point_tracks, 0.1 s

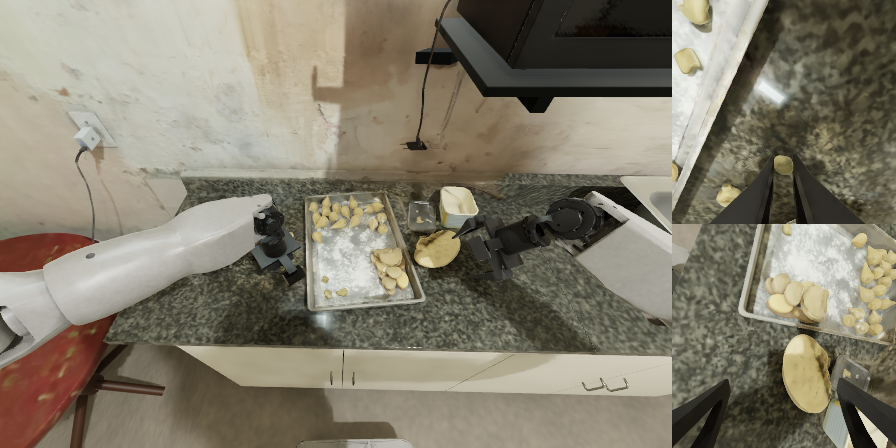R 293 71 609, -48 39 78, -28 -92 29, 89. L -145 114 718, 1 63 77, -81 46 -37, 15. Base. Head 0 50. Camera 691, -1 -64 -77
0: (520.1, 236.6, 0.515)
1: (476.3, 279.1, 0.594)
2: (456.2, 233.1, 0.625)
10: (272.9, 240.5, 0.625)
11: (275.5, 270.4, 0.712)
12: (287.1, 263.6, 0.724)
base: (0.000, 0.000, 0.000)
head: (0.000, 0.875)

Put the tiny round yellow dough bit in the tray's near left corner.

0: (520.1, 236.7, 0.515)
1: (476.3, 279.1, 0.594)
2: (456.2, 233.1, 0.625)
10: (281.5, 240.6, 0.624)
11: (283.1, 270.6, 0.711)
12: (294.1, 264.0, 0.723)
head: (0.000, 0.877)
